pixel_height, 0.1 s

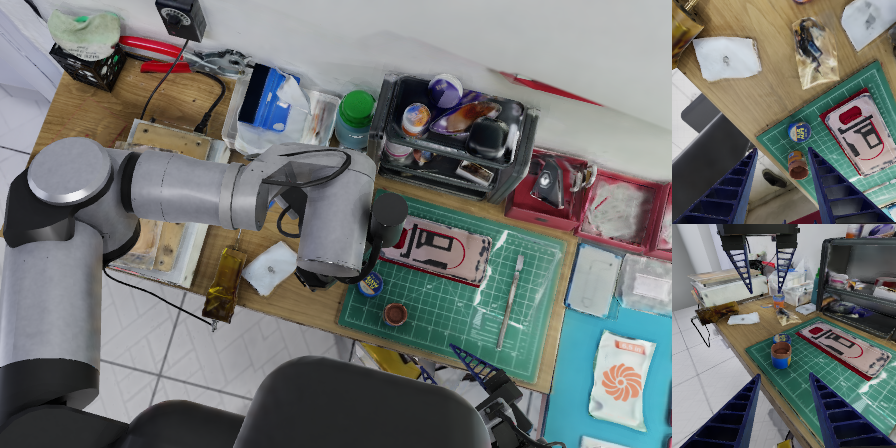R 146 1006 36, -58 22 78, 80 0 59, 51. L 9 972 165, 0 100 1, 77 0 64, 52. Camera 1082, 0 97 23, 100 0 0

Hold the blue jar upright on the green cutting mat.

done
